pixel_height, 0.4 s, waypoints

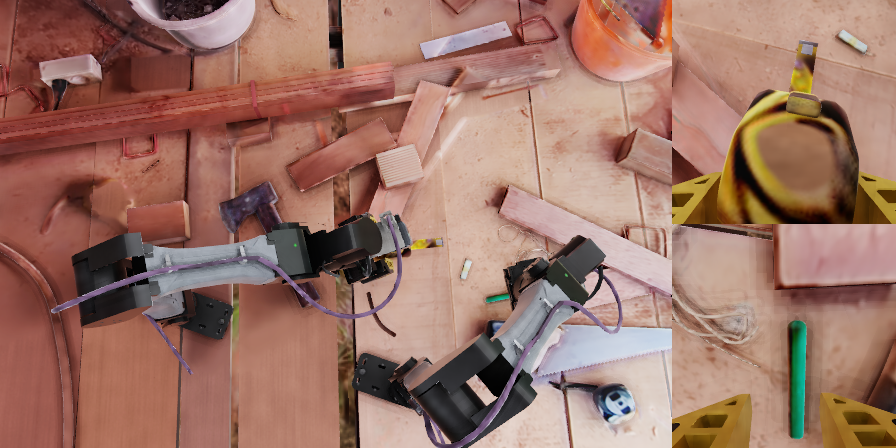R 344 1051 99, 10 99 8, 20 6 -98, 31. L 80 987 172, 62 75 21, 33 0 -95, 56. Camera 1097, 0 98 21, 100 0 0

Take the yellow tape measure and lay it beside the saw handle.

R489276099508509523540 L381246109500500500459
